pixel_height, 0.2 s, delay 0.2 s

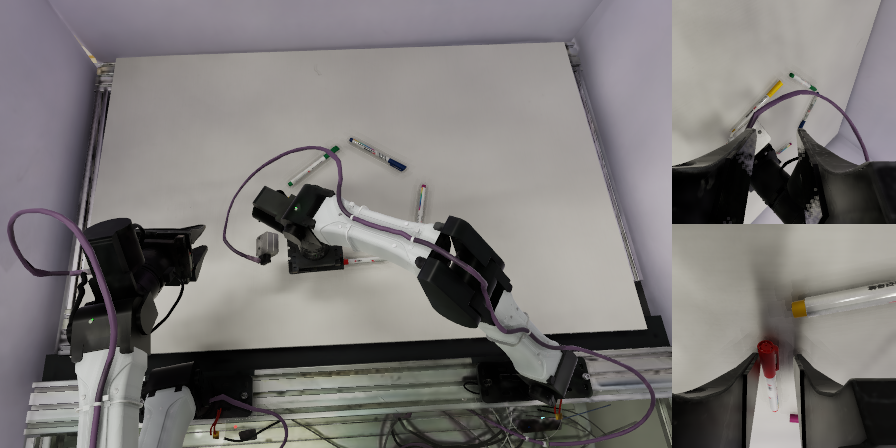R 3 871 258, 2 100 -2, -9 2 100, 26. L -230 719 246, 2 72 70, 2 -70 72, 36. Camera 884, 1 93 36, 100 -1 0

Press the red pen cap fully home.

R334259015500500501501 L196240165500500500499
